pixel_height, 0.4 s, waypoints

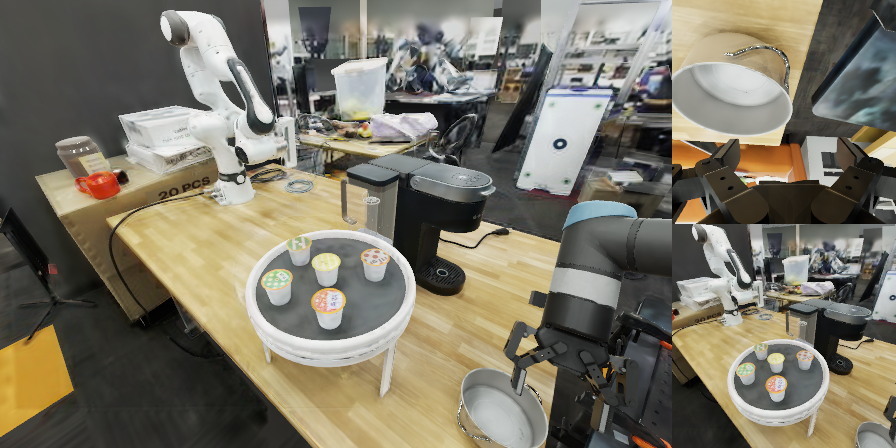R 297 431 198, -35 74 -57, 86 1 -52, 85. Camera 533, -2 51 86, 100 4 0

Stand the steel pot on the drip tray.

R544425053499500500500
